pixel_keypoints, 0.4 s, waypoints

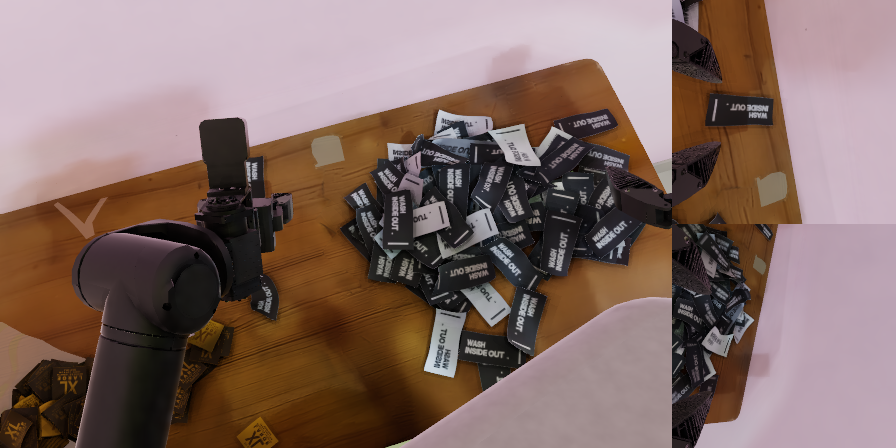R 322 -84 723, -41 -44 79, 85 -49 17, 92. L -116 -32 910, -4 -25 97, 100 -7 2, 60. Camera 890, 0 -34 -94

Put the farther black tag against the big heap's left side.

L407492547443460542389464542
